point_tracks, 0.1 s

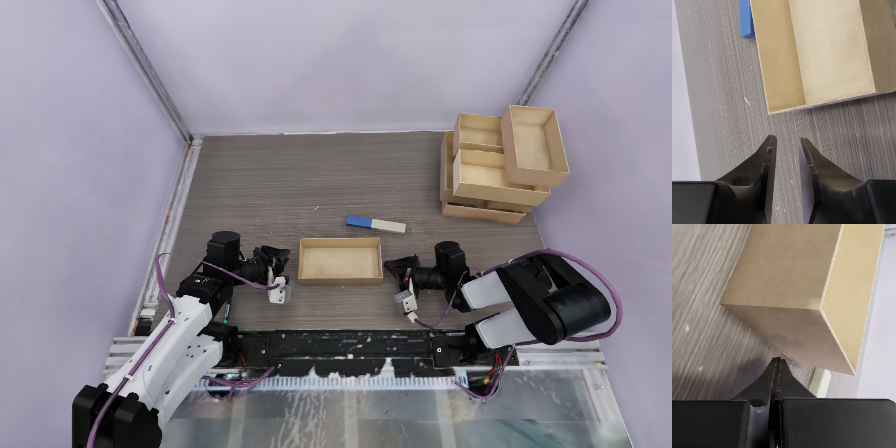R 145 117 886, -88 2 48, -32 -78 -54, 0. L -128 84 820, 79 -9 61, -15 93 33, 18. Camera 856, -3 -49 -87
0: (432.1, 268.1, 0.828)
1: (388.8, 268.7, 0.891)
2: (387.2, 263.6, 0.880)
10: (241.0, 264.3, 0.746)
11: (285.4, 263.1, 0.826)
12: (286.9, 249.8, 0.813)

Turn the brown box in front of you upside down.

0: (431.8, 266.5, 0.826)
1: (388.2, 266.8, 0.888)
2: (386.6, 261.8, 0.877)
10: (242.4, 266.7, 0.791)
11: (286.7, 259.8, 0.858)
12: (287.3, 253.8, 0.848)
